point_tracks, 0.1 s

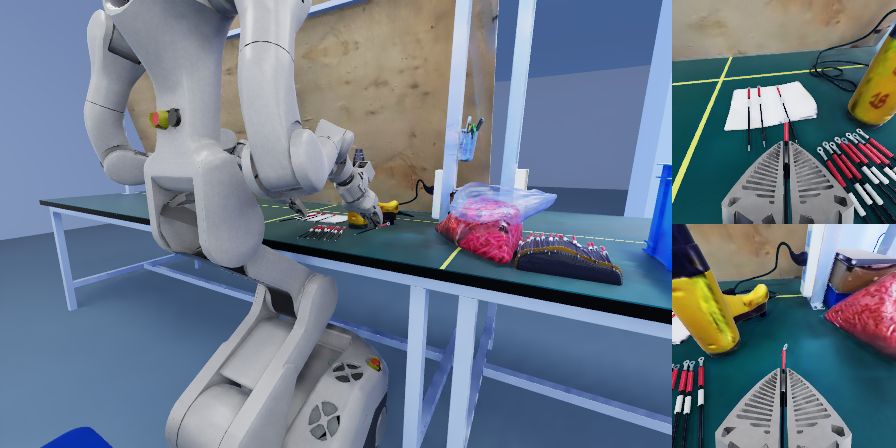R 133 -1 1015, 45 51 73, 80 13 -58, 6. L -124 -40 1219, 50 52 69, 76 13 -64, 6. Camera 253, 0 -98 -20
0: (362.8, 202.9, 0.927)
1: (373.9, 223.2, 1.023)
2: (381.1, 224.2, 1.007)
10: (284.9, 195.5, 1.136)
11: (306.2, 214.0, 1.211)
12: (301.5, 213.3, 1.228)

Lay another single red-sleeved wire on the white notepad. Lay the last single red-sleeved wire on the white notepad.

0: (359.1, 202.3, 0.925)
1: (370.6, 222.7, 1.020)
2: (376.1, 223.5, 1.009)
10: (290.6, 193.6, 1.159)
11: (310.1, 211.5, 1.239)
12: (306.4, 211.0, 1.251)
